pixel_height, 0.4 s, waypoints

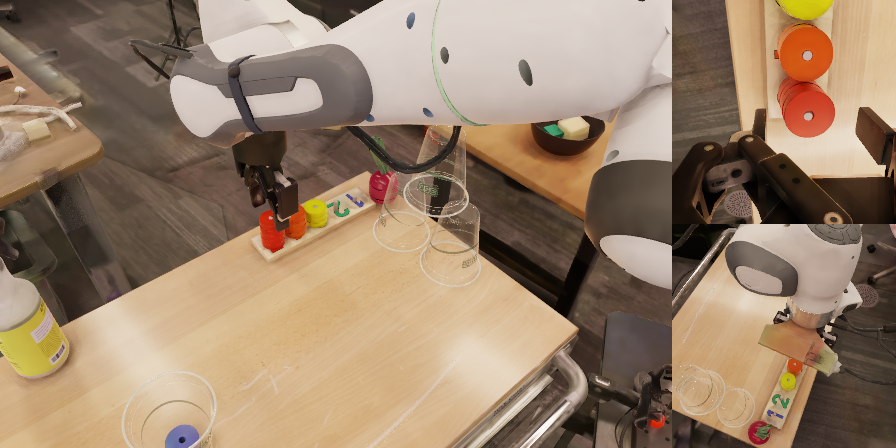R -99 546 592, 2 100 -1, 59 -2 -81, 66. Camera 620, 0 69 72, 100 0 0

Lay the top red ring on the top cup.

R270215069501499503501
